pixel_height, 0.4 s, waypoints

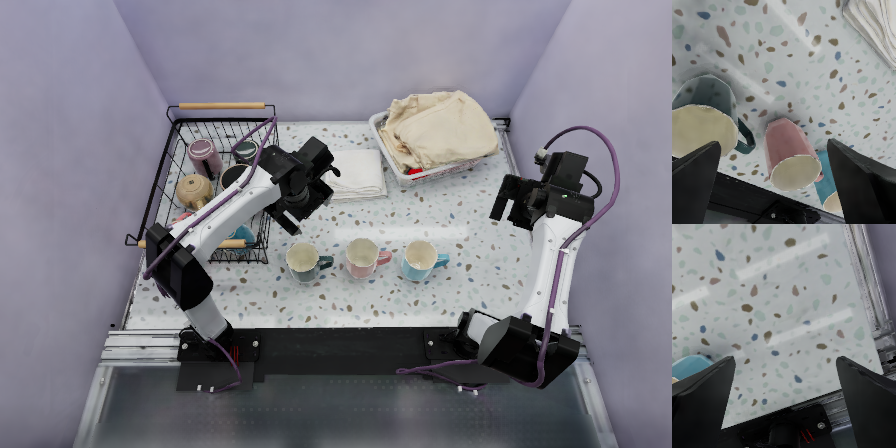R 400 740 419, 20 83 53, 93 0 -36, 85. L -74 767 451, -4 95 32, 67 -21 71, 85. Camera 957, -1 87 49, 100 1 0

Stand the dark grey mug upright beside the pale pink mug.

R516220217500500500501 L309212199503501498501
